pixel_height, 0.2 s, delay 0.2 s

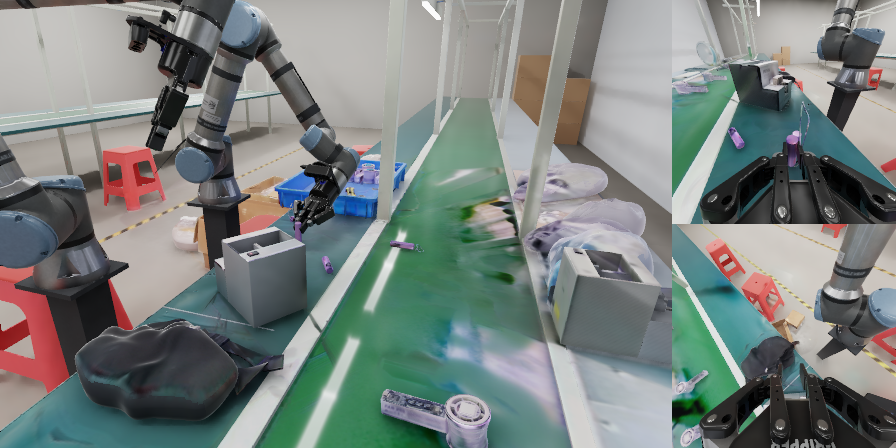R -304 128 696, -34 87 -35, -50 15 85, 31. L -94 418 1042, -45 45 -77, -86 0 50, 17. Camera 477, 0 36 93, 100 -1 0

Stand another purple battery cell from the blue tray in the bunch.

R155143349500500500501 L295231054500500501483
